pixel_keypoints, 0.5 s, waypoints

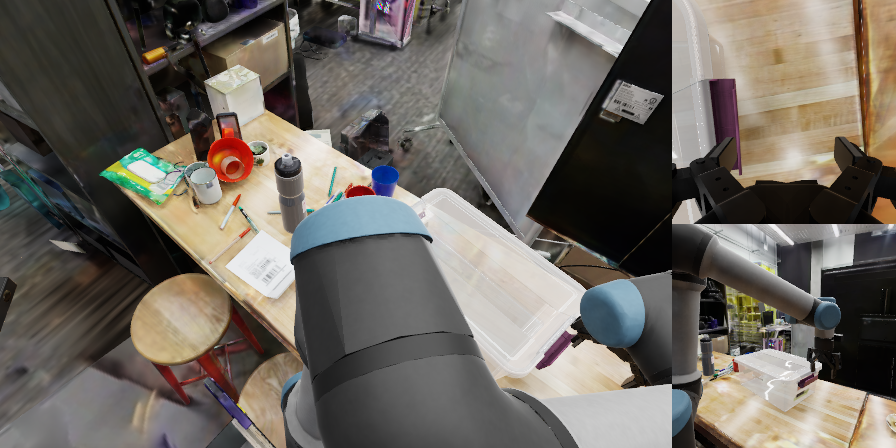R 475 248 668, 0 64 77, 62 61 -50, 85. Camera 848, 0 -63 -77

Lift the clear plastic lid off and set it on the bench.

R789639513728658503772710520
